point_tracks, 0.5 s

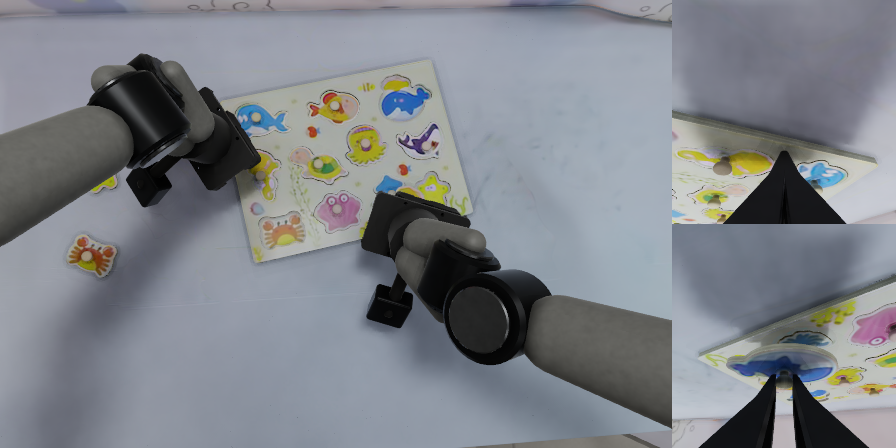R 90 -13 580, 7 -27 96, -96 -29 -1, 12. L -129 -96 614, 17 -1 99, -55 -83 9, 0. Camera 620, 6 -14 -99
0: (418.0, 243.4, 0.465)
1: (420.6, 217.2, 0.580)
2: (396.1, 209.8, 0.580)
10: (195.3, 133.8, 0.496)
11: (233.6, 144.3, 0.615)
12: (241.7, 156.7, 0.614)

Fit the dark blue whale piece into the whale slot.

0: (440.1, 169.0, 0.474)
1: (421.0, 150.5, 0.589)
2: (401.2, 151.9, 0.587)
10: (195.3, 133.8, 0.496)
11: (233.6, 144.2, 0.615)
12: (241.7, 156.7, 0.614)
